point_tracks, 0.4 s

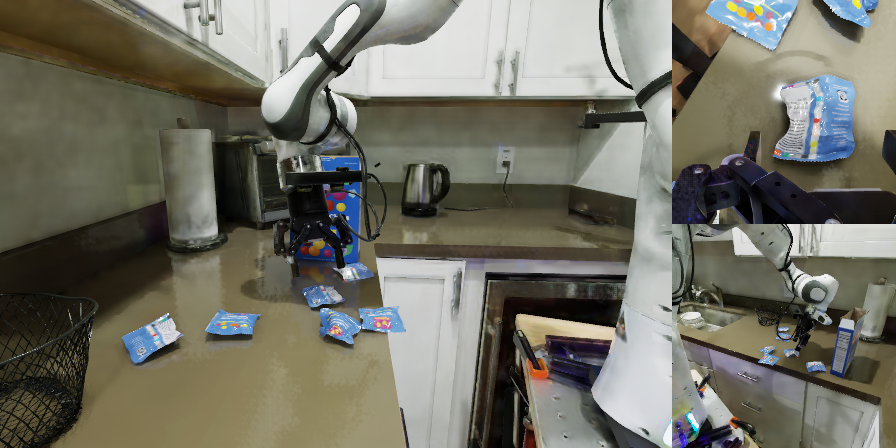R -30 93 674, 19 97 -14, -88 11 -46, 89. Camera 289, 1 -97 -23
0: (308.5, 211.5, 0.691)
1: (345.5, 269.0, 0.699)
2: (292.7, 278.9, 0.649)

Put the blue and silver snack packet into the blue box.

0: (312.1, 226.8, 0.685)
1: (348.2, 285.0, 0.695)
2: (295.2, 295.5, 0.645)
